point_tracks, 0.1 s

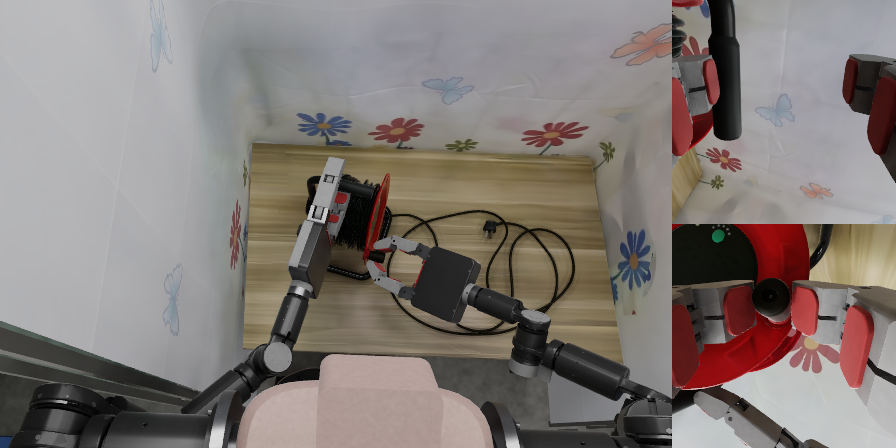R 94 79 1399, -72 -26 65, -38 92 -5, 22. L 8 -98 1268, 29 -84 47, -7 -50 -86, 106. Camera 1531, 1 -35 -94
0: (414.3, 271.9, 1.322)
1: (378.0, 248.3, 1.400)
2: (371.5, 264.1, 1.398)
10: (323.5, 225.1, 1.212)
11: (337.8, 162.6, 1.214)
12: (341.4, 195.2, 1.322)

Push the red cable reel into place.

0: (400.1, 281.7, 1.315)
1: (367.4, 256.7, 1.399)
2: (357.3, 269.5, 1.387)
10: (322.4, 223.4, 1.209)
11: (336.4, 160.7, 1.211)
12: (340.4, 193.3, 1.319)
